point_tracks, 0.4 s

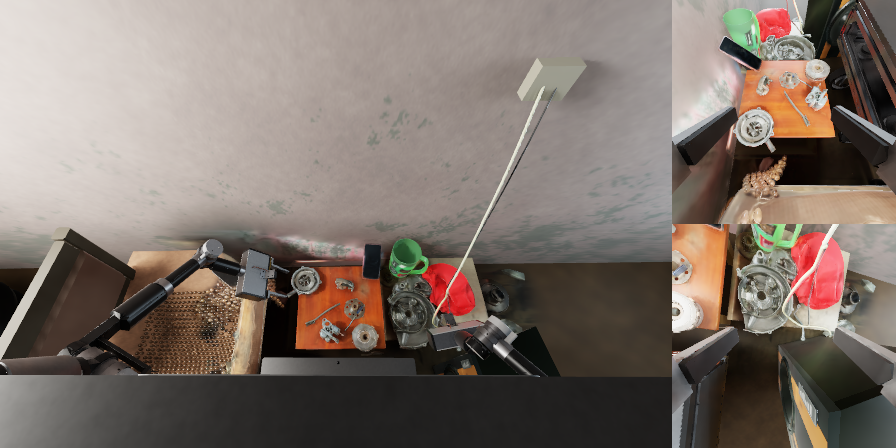R 361 339 942, 13 19 97, 97 -23 -9, 82. L -182 208 1014, 71 36 60, 1 85 -52, 82. Base. Camera 1239, -1 -52 -85
0: (456.8, 334.8, 0.825)
1: (431.1, 331.0, 0.947)
2: (462.5, 324.8, 0.937)
10: (253.9, 274.7, 0.942)
11: (283.0, 297.7, 0.988)
12: (285.4, 269.8, 1.041)
base: (0.000, 0.000, 0.000)

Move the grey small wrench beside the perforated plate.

0: (463.8, 329.2, 0.902)
1: (442.4, 337.2, 1.010)
2: (470.7, 328.4, 1.006)
10: (254.0, 274.7, 0.942)
11: (283.0, 297.6, 0.988)
12: (285.4, 269.7, 1.041)
